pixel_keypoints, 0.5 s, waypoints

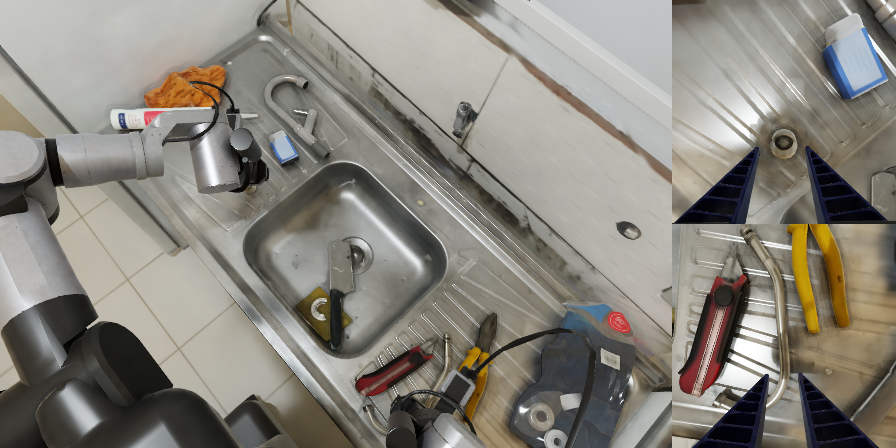R 154 344 799, 16 15 98, 79 57 -22, 31. L -197 -96 983, -1 2 100, 100 -3 1, 48. Camera 925, 0 -36 -93

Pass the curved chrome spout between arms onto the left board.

R587811561576770551595794553 L396411464426423468391424469
